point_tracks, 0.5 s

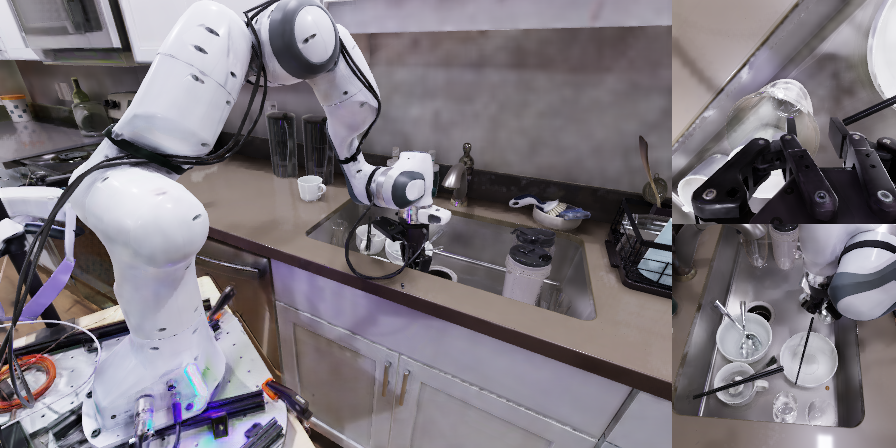R 219 152 902, 6 96 28, -26 -25 93, 36. Camera 486, -1 -88 -47
0: (415.2, 237.7, 0.868)
1: (419.9, 282.8, 0.876)
2: (410.1, 274.6, 0.928)

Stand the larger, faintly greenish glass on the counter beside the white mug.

0: (415.9, 238.3, 0.872)
1: (420.6, 283.3, 0.879)
2: (410.8, 275.0, 0.931)
